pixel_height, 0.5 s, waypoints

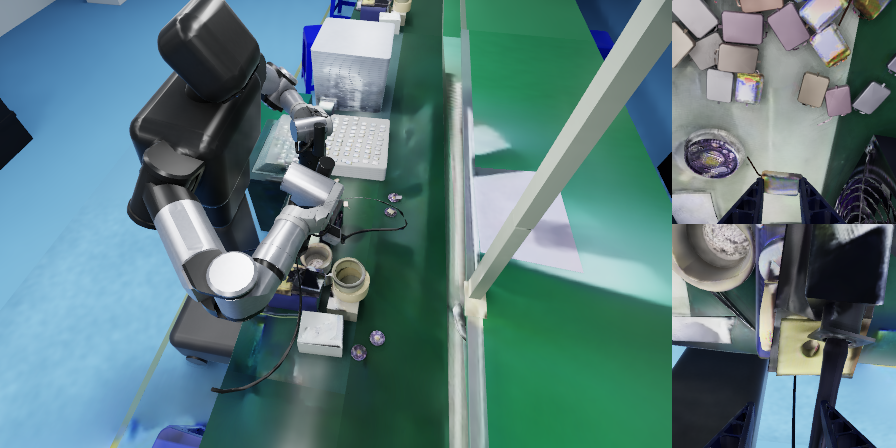R -118 832 532, -19 98 8, -7 7 -99, 41. L -80 983 830, -3 98 -21, 99 0 -14, 23. Camera 1048, 0 80 60, 100 0 0

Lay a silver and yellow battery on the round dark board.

R291257227495519506499 L303205069500504500489
